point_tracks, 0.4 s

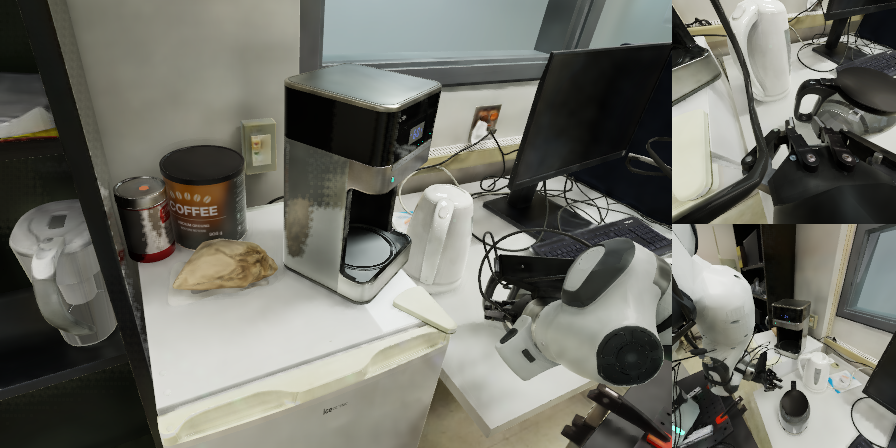R 320 156 793, 0 3 100, 100 6 -1, 37. Camera 659, 7 -84 -54
0: (533.6, 318.4, 0.673)
1: (489.1, 304.8, 0.794)
2: (519.0, 306.7, 0.793)

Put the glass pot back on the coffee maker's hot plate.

0: (526.0, 314.8, 0.699)
1: (484.7, 299.9, 0.819)
2: (513.5, 302.8, 0.818)
